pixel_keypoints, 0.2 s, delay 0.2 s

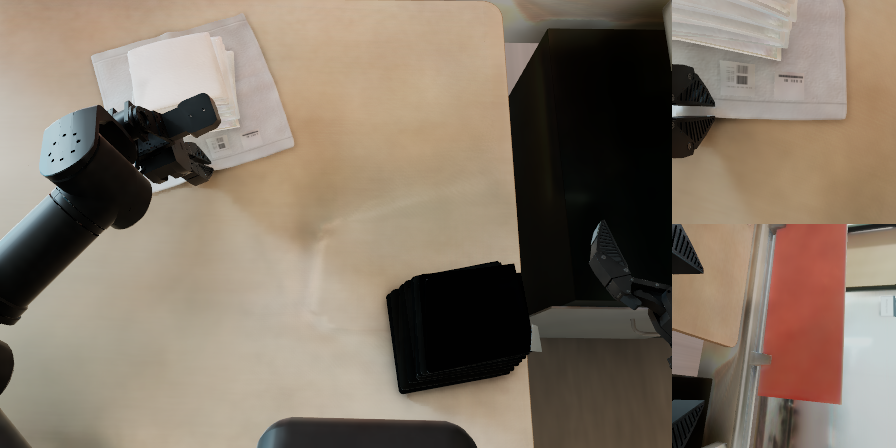R 377 -24 726, -20 -83 52, 98 -22 3, 108. L -231 -98 1001, 18 7 98, 34 93 -13, 9. Camera 962, 0 -28 -96

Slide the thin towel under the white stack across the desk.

L338416496372442496369426495
